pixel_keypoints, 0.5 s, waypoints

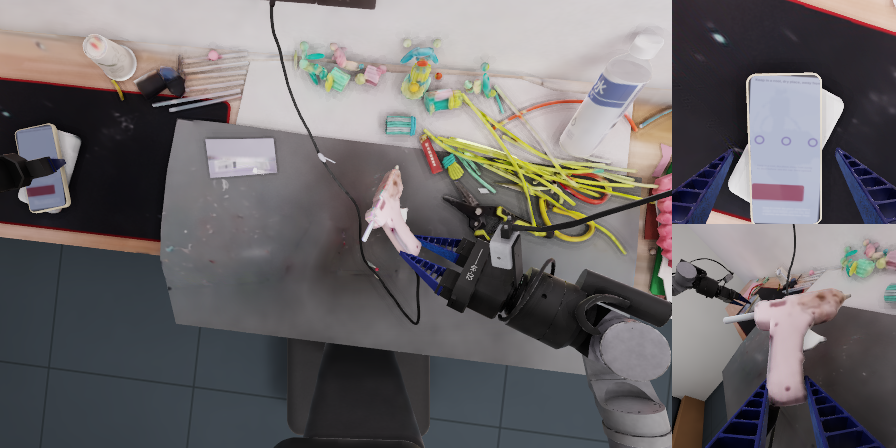R 115 34 578, -85 -43 31, 53 -63 57, 35. L -557 -105 690, -3 -37 93, 98 -19 -5, 103. Camera 699, -5 0 -100

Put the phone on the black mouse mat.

R649589500572539517576527483 L153442519227410517185423514
